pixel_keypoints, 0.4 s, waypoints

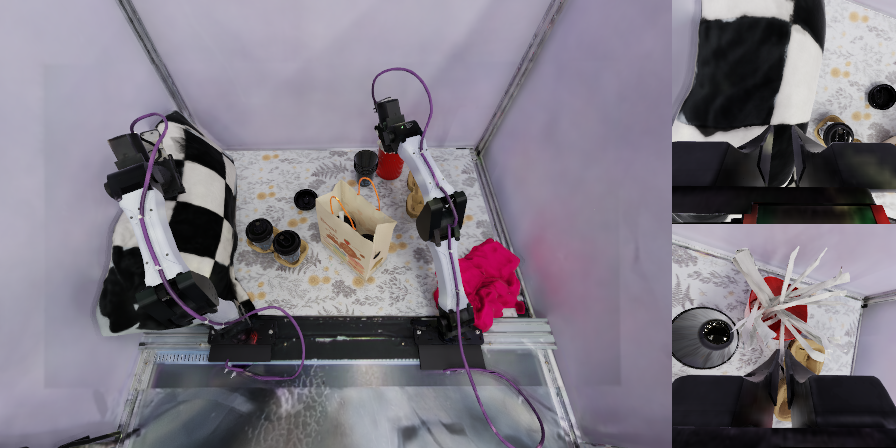R 200 -271 1032, 15 -30 94, 92 -30 -24, 5. L -435 -97 820, -21 -21 96, 95 -28 14, 24. Camera 957, -2 -51 -86

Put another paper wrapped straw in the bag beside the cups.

R558383503555381501560379504 L326454500347445499335449501
